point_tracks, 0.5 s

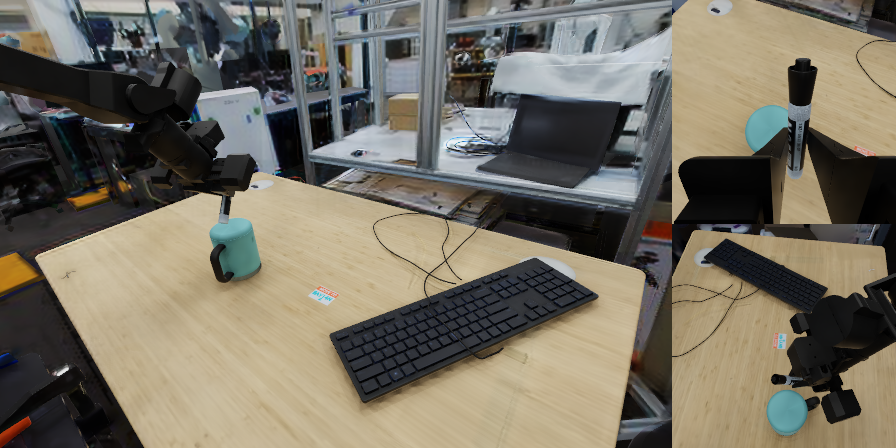R -211 -61 638, 26 40 88, 95 6 -31, 14. Camera 430, -9 -88 -47
0: (183.3, 155.8, 0.533)
1: (217.6, 191.7, 0.644)
2: (232.6, 192.3, 0.633)

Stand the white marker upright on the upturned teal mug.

0: (178.7, 175.4, 0.540)
1: (218.8, 193.4, 0.656)
2: (227.6, 193.6, 0.650)
